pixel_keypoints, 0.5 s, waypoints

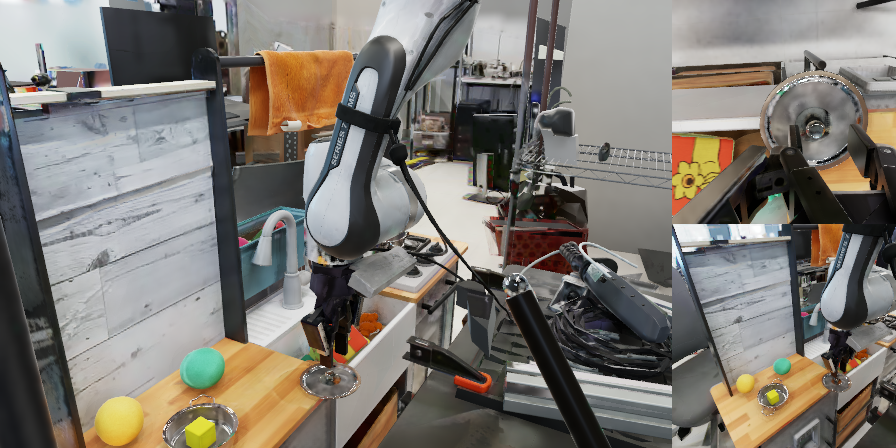R -2 207 850, 0 95 31, -54 27 -80, 41. Camera 638, 0 -95 -32

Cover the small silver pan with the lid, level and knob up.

R495614516505701515484728516
